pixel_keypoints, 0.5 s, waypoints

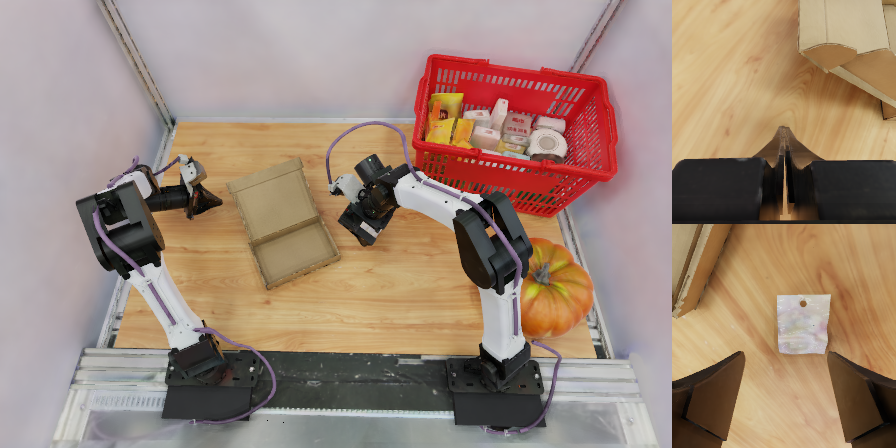R 87 15 1036, -31 33 89, 51 -73 45, 82. L -307 -60 1060, 82 -17 54, 46 77 -45, 0. Camera 952, -2 -50 -87

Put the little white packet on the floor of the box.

R557475479523521483545472483 L337475498387467492385458492
